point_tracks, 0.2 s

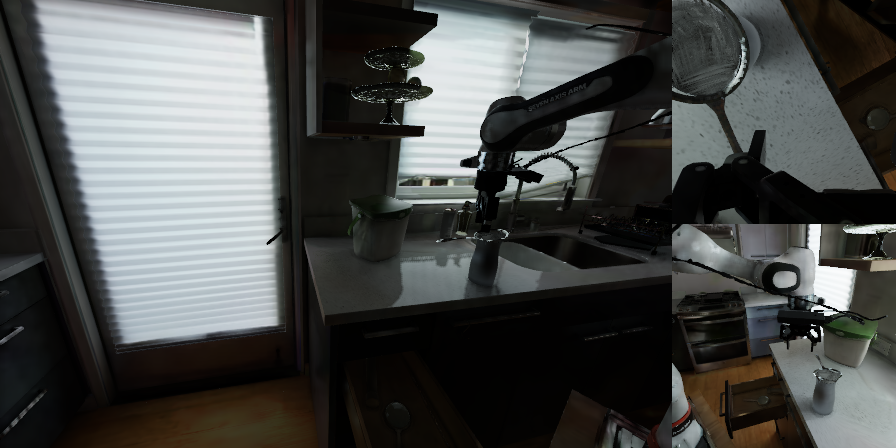R 435 11 740, -1 95 31, -33 29 -90, 89. Camera 437, 2 -96 -29
0: (489.4, 187.7, 0.703)
1: (478.2, 222.6, 0.789)
2: (485.4, 233.6, 0.691)

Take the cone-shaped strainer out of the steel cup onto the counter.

0: (477.9, 184.9, 0.744)
1: (467.0, 218.5, 0.830)
2: (477.7, 228.5, 0.728)
